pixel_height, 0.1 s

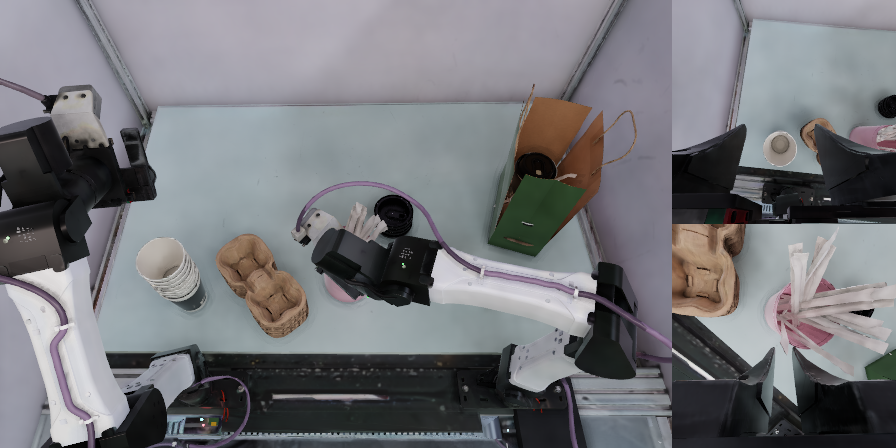R 2 759 345, -36 75 55, 65 -22 73, 20. L -340 552 413, -8 52 85, 100 0 9, 83. Camera 957, -2 86 50, 100 3 0

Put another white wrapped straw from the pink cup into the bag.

R342264206500499503501 L121175405500500500501
